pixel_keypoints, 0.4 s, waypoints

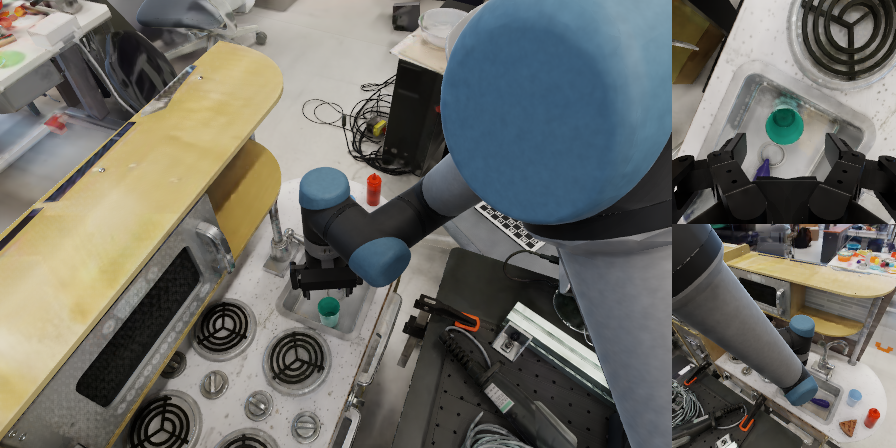R -16 136 828, 1 66 75, -100 6 -5, 70. Camera 803, 0 -61 -79

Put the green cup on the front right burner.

R491575572515621564471626564
